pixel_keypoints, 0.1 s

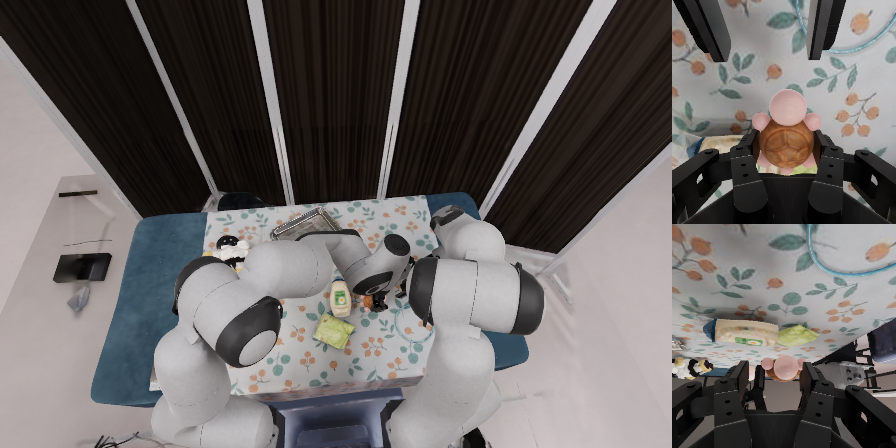R 196 202 1147, -77 53 35, 30 79 -54, 48. L 114 243 1143, -11 59 80, 27 79 -54, 46. Camera 1201, -1 -56 -83

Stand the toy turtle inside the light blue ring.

R593567500558582498564606502 L543584513537614522534603503
